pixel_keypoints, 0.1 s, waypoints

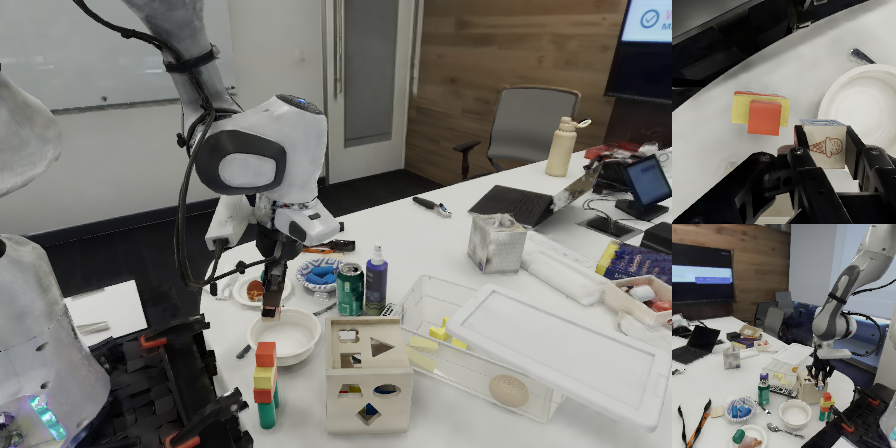R -114 138 698, -20 87 46, -8 -48 87, 29. Camera 636, -1 -90 -44

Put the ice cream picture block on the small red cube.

R436547449426646466428634432
